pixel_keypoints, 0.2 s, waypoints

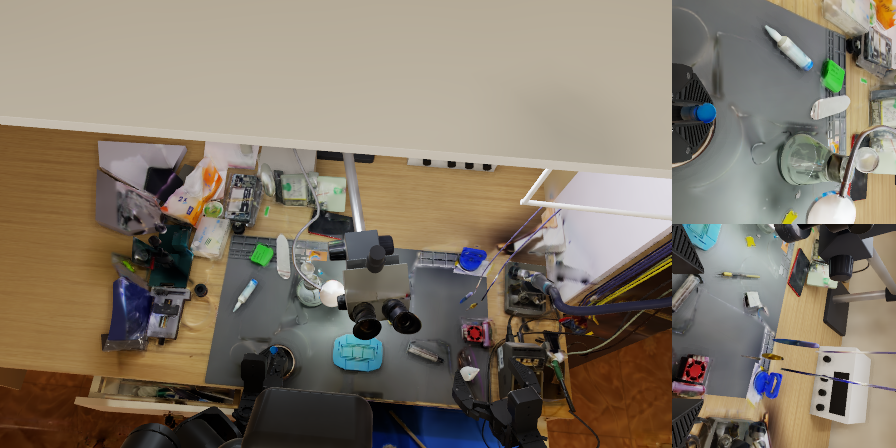R 302 289 1074, -18 -49 85, 98 -19 10, 108. L -148 310 1224, 5 -32 95, 100 8 -2, 13. Camera 1275, 2 -43 -90

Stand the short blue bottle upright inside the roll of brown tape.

L430739501448696501429693502
